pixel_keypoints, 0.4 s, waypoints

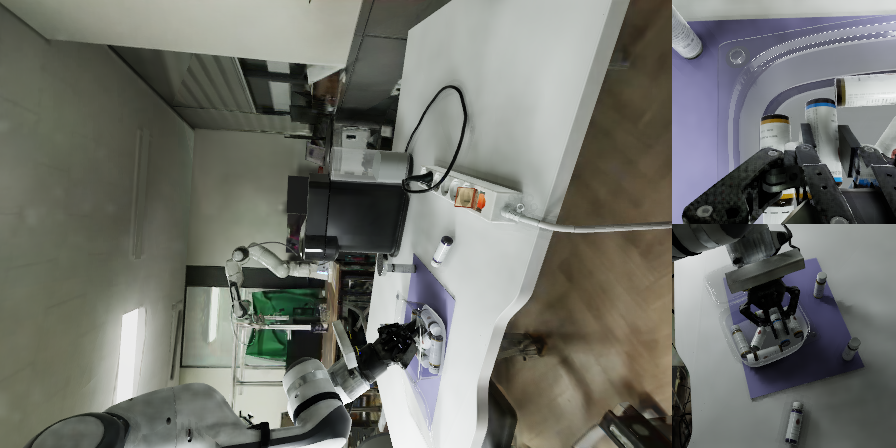R 193 242 769, 82 -57 6, 24 24 -94, 23. Camera 308, -99 -5 -10

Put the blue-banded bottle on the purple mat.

R501697468545651462548660491
